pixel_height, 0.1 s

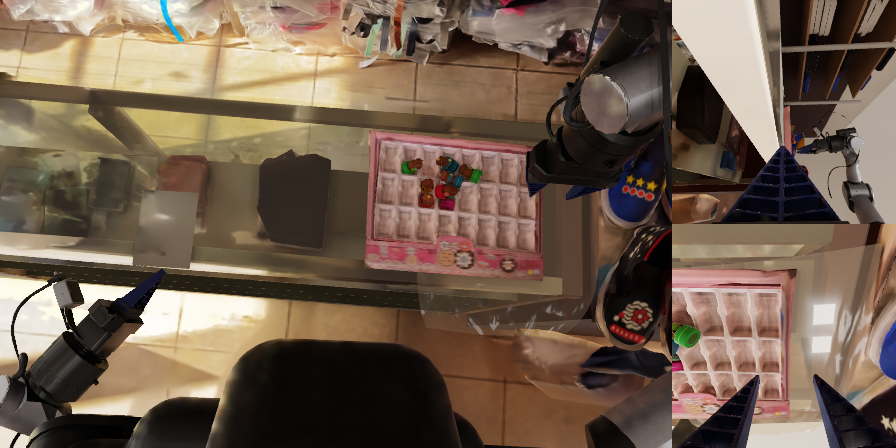R 324 807 211, -1 100 -9, 100 1 -8, 54. L -286 873 94, 63 0 78, 0 -100 -1, 0. Camera 875, 0 98 20, 100 0 0

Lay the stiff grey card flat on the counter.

R553191076500500500523 L158276005500501500526
